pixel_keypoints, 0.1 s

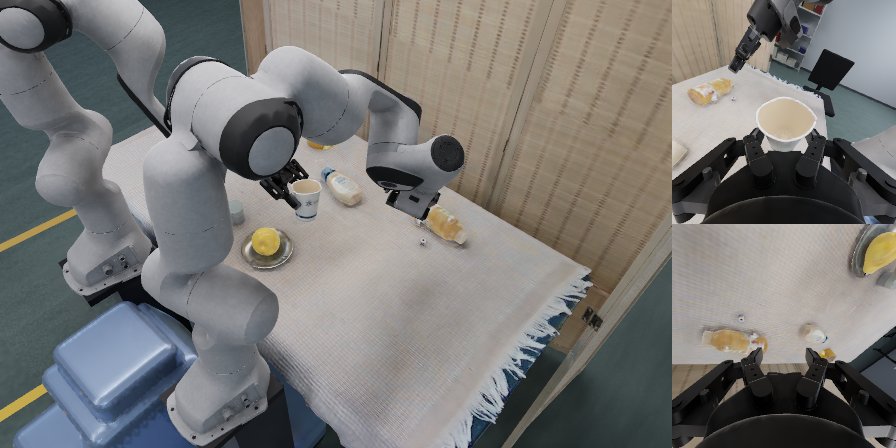R 162 -71 1234, -12 18 98, -90 -43 -4, 68. L -79 -62 1204, 68 73 -1, -45 41 -79, 64. Camera 1057, 0 -67 -74

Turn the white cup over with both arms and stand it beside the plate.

R591441561598494535565471553 L444444512462515518487488508
